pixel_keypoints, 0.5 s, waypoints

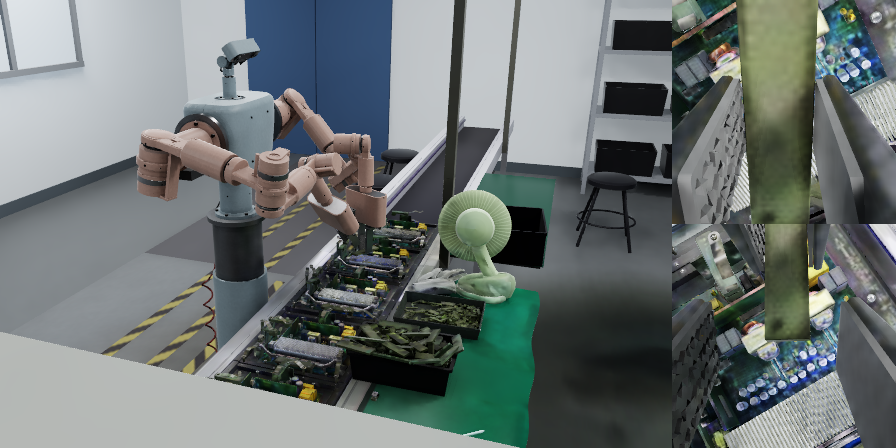R 44 48 1913, 38 61 69, 65 35 -67, 39. L 91 72 1966, 1 94 34, 65 25 -71, 21. Camera 893, 0 -94 -34

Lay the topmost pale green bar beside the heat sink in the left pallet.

R498485498506516500521528496 L529480500533537502526533498
